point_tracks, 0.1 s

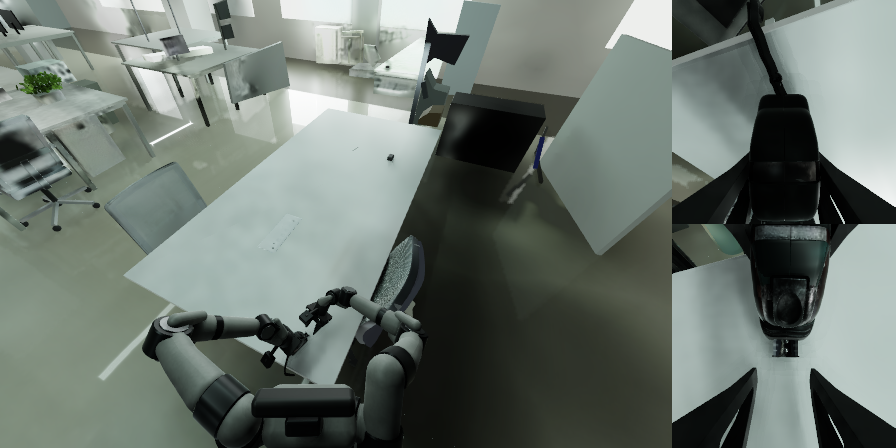R -104 438 1095, -41 88 25, -74 -48 48, 42. L -169 471 1033, 19 53 83, -74 -48 48, 42. Camera 1141, 0 -70 -72
0: (322.7, 305.5, 1.066)
1: (316.5, 333.4, 1.080)
2: (306.2, 323.5, 1.110)
10: (282.2, 338.0, 0.933)
11: (288.2, 337.6, 1.048)
12: (298.5, 348.5, 1.018)

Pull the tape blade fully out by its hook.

0: (322.5, 306.4, 1.066)
1: (316.4, 334.3, 1.082)
2: (306.0, 324.2, 1.112)
10: (282.4, 337.6, 0.934)
11: (291.5, 340.8, 1.038)
12: (294.9, 344.4, 1.029)
